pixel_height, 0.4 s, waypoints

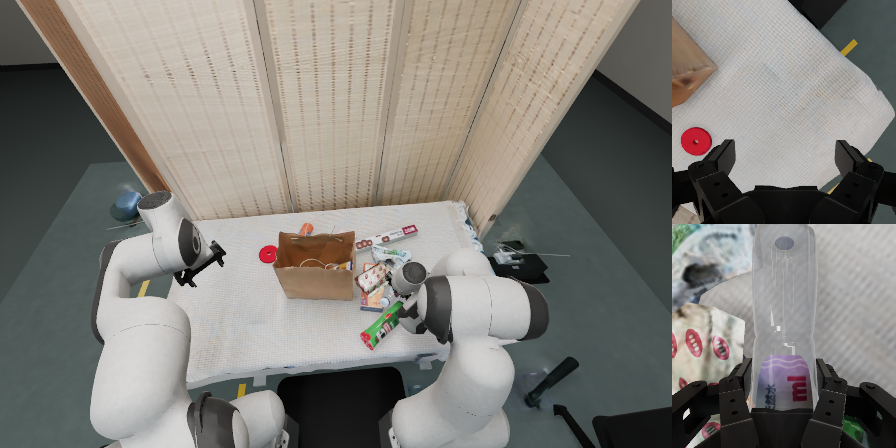R 233 1100 531, 2 95 30, 68 20 -70, 51. L -395 792 435, 0 100 0, -68 0 -73, 85. Camera 1165, -1 79 62, 100 1 0

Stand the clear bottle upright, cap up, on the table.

R398284112500500500460 L208274373500500500499
